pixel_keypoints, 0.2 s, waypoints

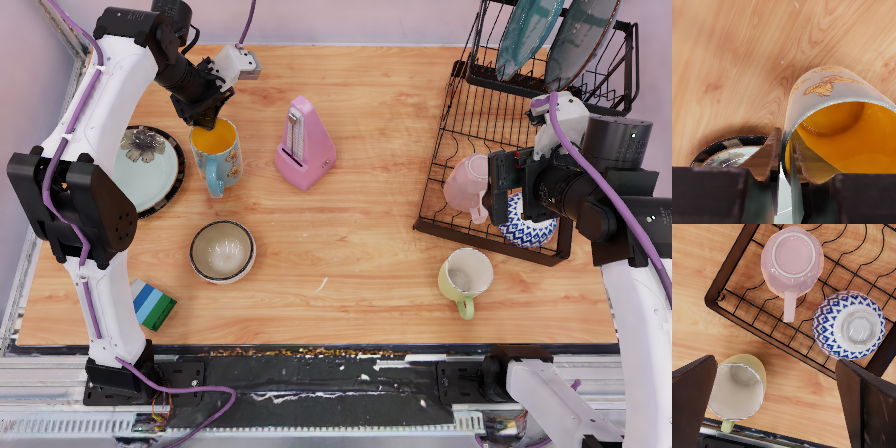R 270 -48 654, -17 -34 92, 97 -23 9, 85. L -231 -188 805, 33 18 93, 45 83 -32, 6. Camera 819, 2 -37 -93

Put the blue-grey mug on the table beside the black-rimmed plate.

R731491498645464497713438498 L337314541387358532384346529
